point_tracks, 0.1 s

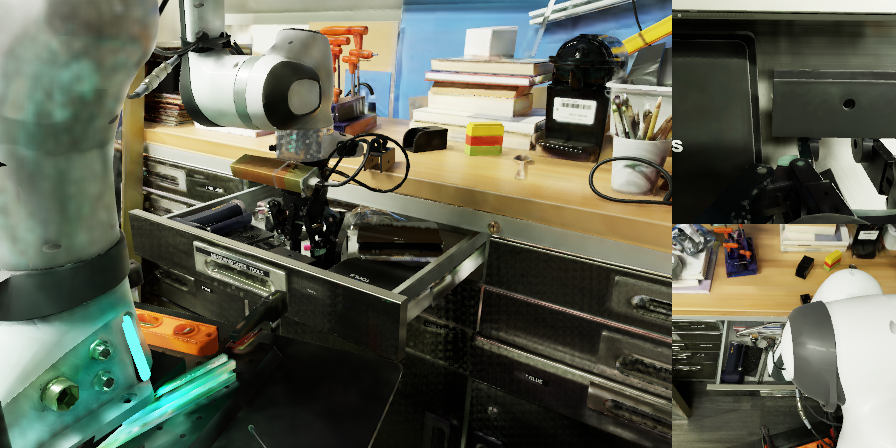R -50 55 852, -1 94 34, -81 -21 55, 38. Camera 584, 0 -94 -35
0: (304.7, 186.9, 0.811)
1: (319.7, 262.6, 0.836)
2: (291.8, 253.8, 0.868)

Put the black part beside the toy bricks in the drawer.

0: (303.2, 192.0, 0.816)
1: (309.9, 263.8, 0.853)
2: (300.5, 260.7, 0.864)
